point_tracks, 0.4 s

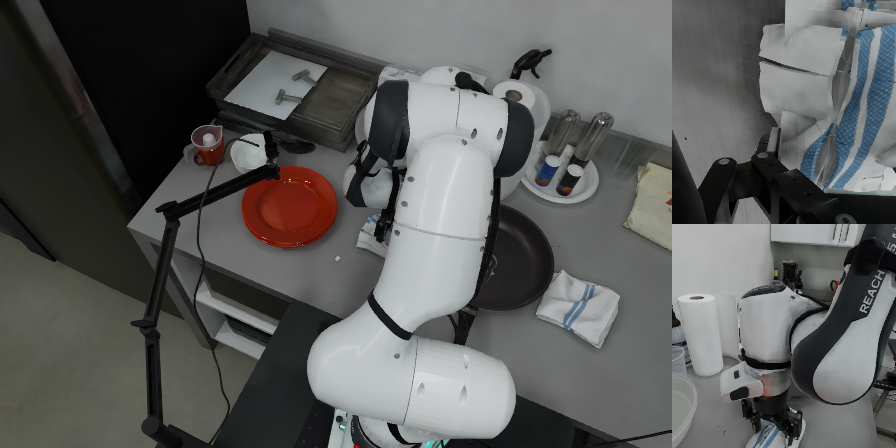R 132 15 1335, -7 60 79, -48 68 -56, 77. Camera 1162, 0 -55 -84
0: (393.9, 200.2, 1.239)
1: (394.4, 217.3, 1.362)
2: (378.6, 242.9, 1.308)

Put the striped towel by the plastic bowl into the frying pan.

0: (398.2, 186.6, 1.181)
1: (394.8, 213.5, 1.287)
2: (387.5, 225.5, 1.262)
